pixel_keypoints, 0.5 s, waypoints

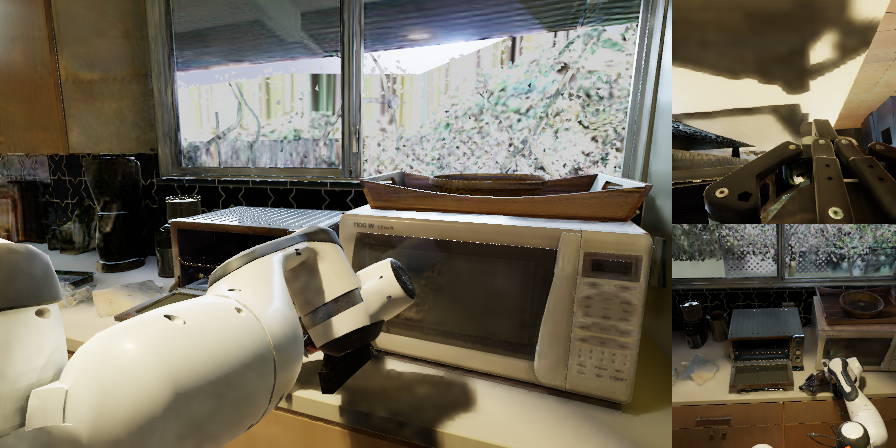R -138 257 757, -69 52 50, -52 11 -85, 1. Camera 426, -1 -98 -18

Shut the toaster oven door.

R447659544416687548407695544
